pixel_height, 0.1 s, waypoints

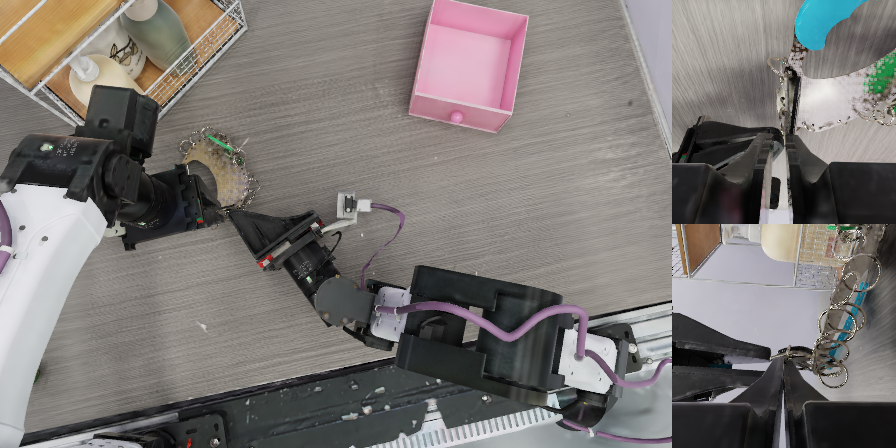R -126 650 122, -60 -4 80, 5 99 9, 3. L -165 629 122, 9 100 1, -23 1 97, 8. Camera 745, 1 99 17, 100 -1 0

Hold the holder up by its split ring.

R241216098501500502497 L206216116500499501499
